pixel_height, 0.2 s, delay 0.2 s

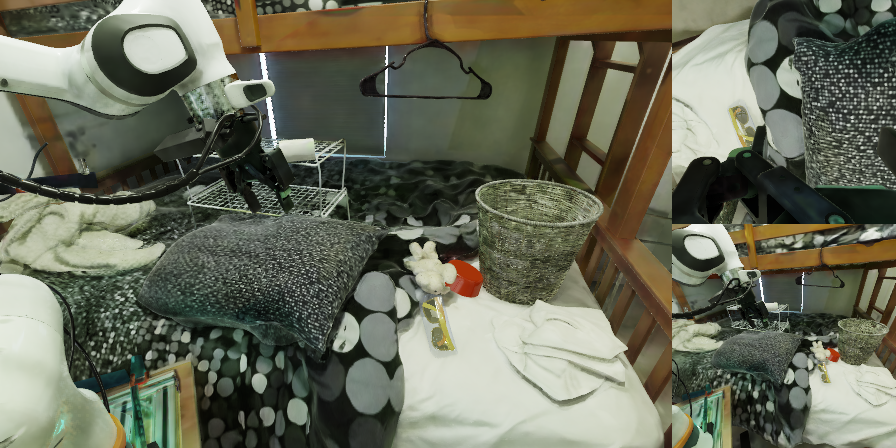R -127 252 521, 29 96 -2, -80 25 54, 82. Camera 669, -3 48 87, 100 6 0

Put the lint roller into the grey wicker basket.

R278184435501455497495
